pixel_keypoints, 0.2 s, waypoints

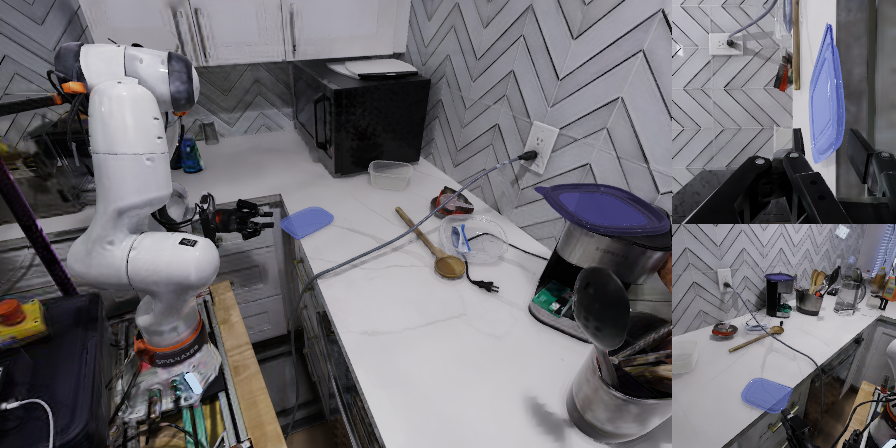R -200 -13 995, 100 -2 4, -1 81 58, 37. Camera 582, -1 -82 -57

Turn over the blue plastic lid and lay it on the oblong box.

R395502512433491515435510508
